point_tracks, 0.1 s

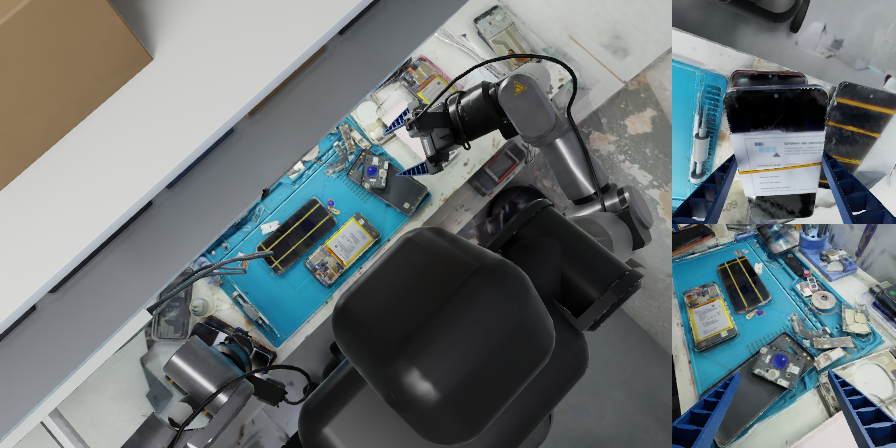R 123 -147 995, -71 30 63, -27 -95 15, 87. L -208 270 961, -7 17 98, -43 88 -19, 77. Camera 1051, 0 -15 -99
0: (445.8, 127.3, 0.919)
1: (403.6, 176.8, 0.987)
2: (388.3, 128.5, 1.003)
10: (222.0, 367.1, 0.843)
11: (219.8, 383.2, 0.951)
12: (242.9, 337.3, 0.970)

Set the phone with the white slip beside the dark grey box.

0: (445.8, 127.5, 0.919)
1: (403.4, 176.7, 0.987)
2: (388.4, 128.7, 1.003)
10: (206.1, 377.1, 0.819)
11: (205.3, 387.2, 0.930)
12: (229.1, 348.5, 0.945)
